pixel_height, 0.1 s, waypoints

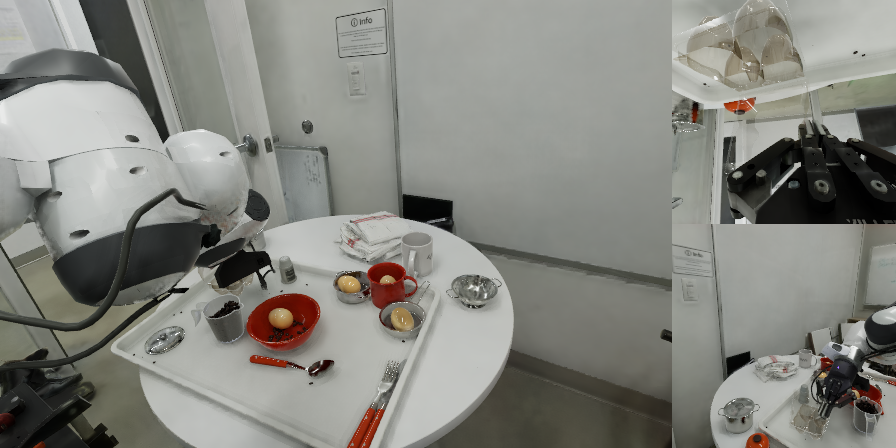R -412 463 811, -65 60 47, -64 -9 -76, 2. Camera 583, -6 44 90, 99 13 0

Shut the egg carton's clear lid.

R204259125501500500498
